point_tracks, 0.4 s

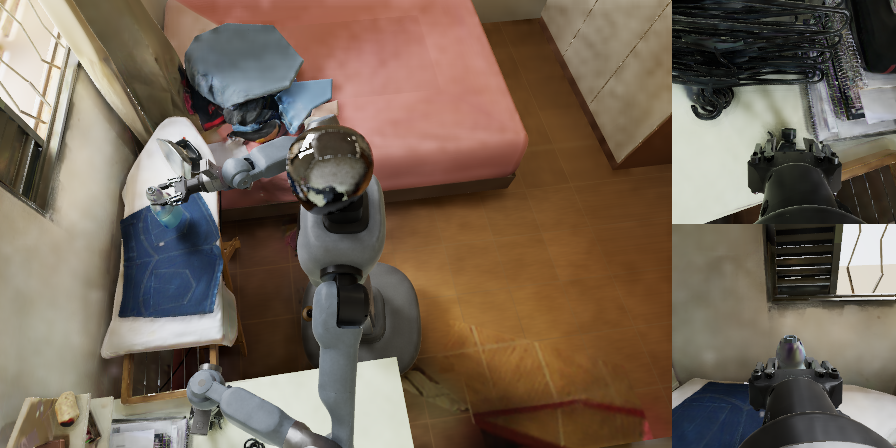R -596 -87 1368, -96 26 11, -19 -88 43, 49. L -396 609 1284, -22 63 74, -98 -16 -15, 53. Camera 1469, 0 -44 -90
0: (187.9, 187.5, 1.355)
1: (154.2, 206.6, 1.353)
2: (154.1, 188.5, 1.383)
10: (207.0, 410.3, 1.195)
11: (195.2, 420.9, 1.278)
12: (219.5, 423.0, 1.289)

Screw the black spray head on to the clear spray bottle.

0: (188.0, 187.6, 1.355)
1: (154.2, 201.0, 1.362)
2: (154.2, 194.0, 1.373)
10: (207.5, 411.5, 1.208)
11: (197.4, 422.0, 1.292)
12: (218.3, 423.8, 1.302)
